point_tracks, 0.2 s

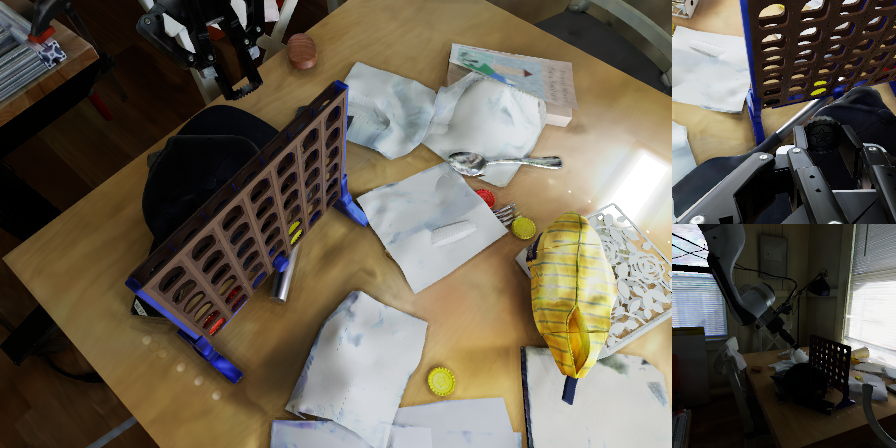R -103 -152 461, 38 83 41, -78 52 -34, 30. Camera 548, 1 -45 -89
0: (181.1, -38.8, 0.412)
1: (259.7, 72.6, 0.470)
2: (219.3, 92.0, 0.453)

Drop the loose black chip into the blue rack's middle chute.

0: (152.3, -32.2, 0.386)
1: (240.5, 81.1, 0.418)
2: (223.2, 91.3, 0.411)
